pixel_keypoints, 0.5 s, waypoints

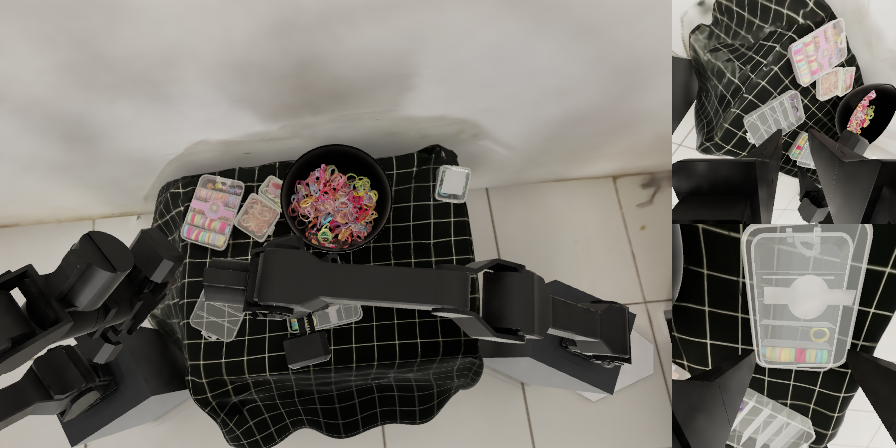R -58 131 788, 1 29 96, 25 93 -28, 78. L -239 89 689, 34 -5 94, 60 -75 -26, 24. Camera 829, 0 -27 -96

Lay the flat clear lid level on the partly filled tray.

R452607502454583501466667503 L262622501337580501323609500
